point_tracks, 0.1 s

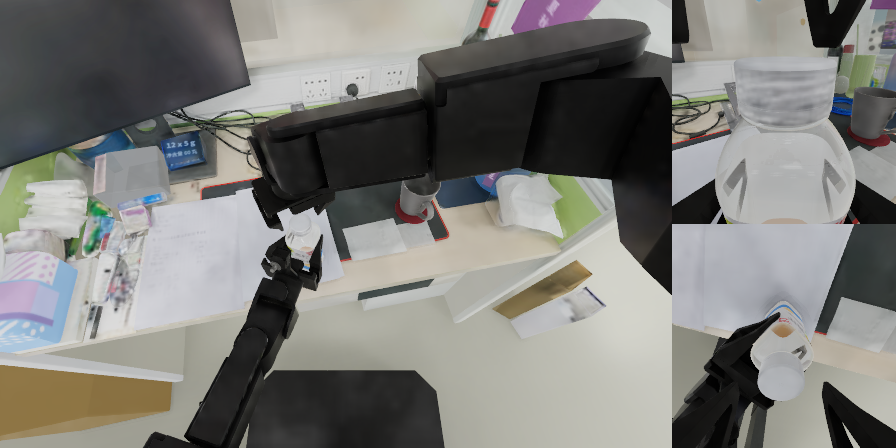R -64 -13 508, 0 51 86, 88 -41 23, 64. L -58 25 591, 31 -83 47, 95 26 -16, 55. Base. Camera 629, 0 -50 -86
0: (288.6, 169.8, 0.404)
1: (275.5, 226.7, 0.498)
2: (320.6, 206.9, 0.517)
10: (282.7, 293.6, 0.534)
11: (324.5, 242.0, 0.585)
12: (289.1, 231.8, 0.597)
base: (0.000, 0.000, 0.000)

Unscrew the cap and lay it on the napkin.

0: (288.9, 170.7, 0.408)
1: (275.1, 227.1, 0.501)
2: (321.0, 206.8, 0.521)
10: (282.7, 293.6, 0.534)
11: (314.9, 239.2, 0.588)
12: (298.4, 234.5, 0.594)
